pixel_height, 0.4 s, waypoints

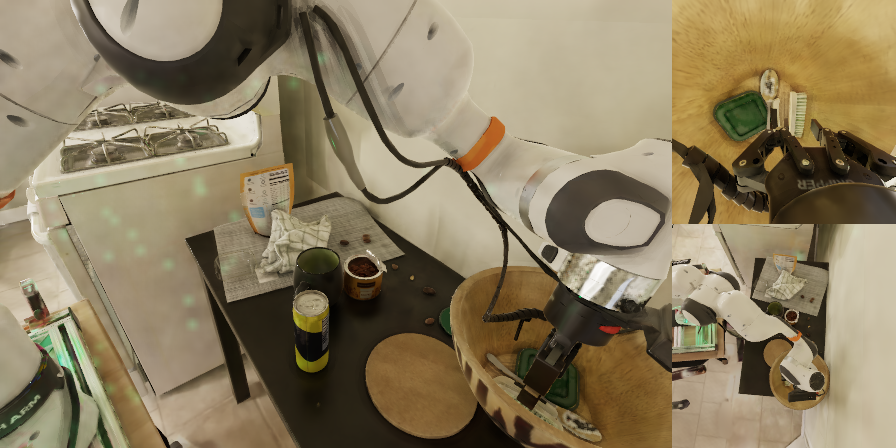R 288 443 265, -20 96 -17, -73 -27 -63, 44. Camera 522, 1 54 84, 100 -2 0

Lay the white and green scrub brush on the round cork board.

R525407045501500498501
